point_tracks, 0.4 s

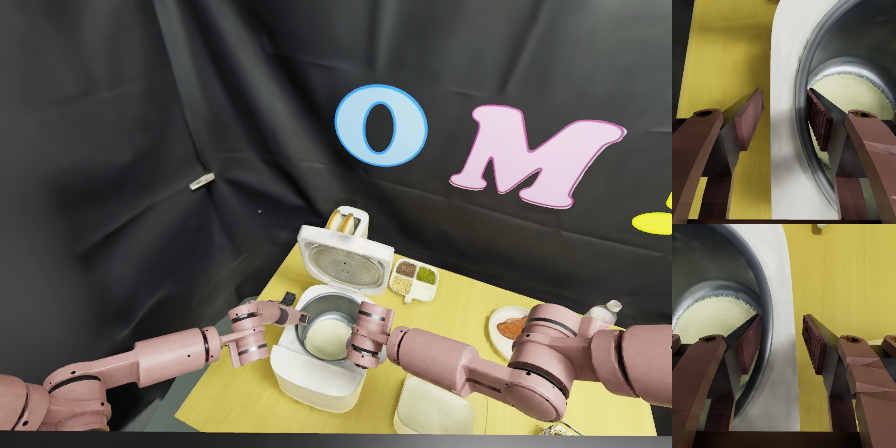R 92 317 862, 14 27 95, 93 29 -22, 36. L -111 259 920, 20 27 94, 93 24 -27, 38. Base. Camera 975, 0 -70 -71
0: (368.1, 345.8, 0.747)
1: (360.1, 337.7, 0.868)
2: (380.1, 345.4, 0.856)
10: (282.6, 313.5, 0.807)
11: (306.6, 317.2, 0.912)
12: (288.6, 310.8, 0.928)
base: (0.000, 0.000, 0.000)

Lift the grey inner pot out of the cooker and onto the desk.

0: (368.6, 346.3, 0.748)
1: (361.7, 338.6, 0.868)
2: (380.1, 345.4, 0.856)
10: (280.8, 313.4, 0.809)
11: (303.8, 316.8, 0.915)
12: (287.6, 311.0, 0.929)
base: (0.000, 0.000, -0.006)
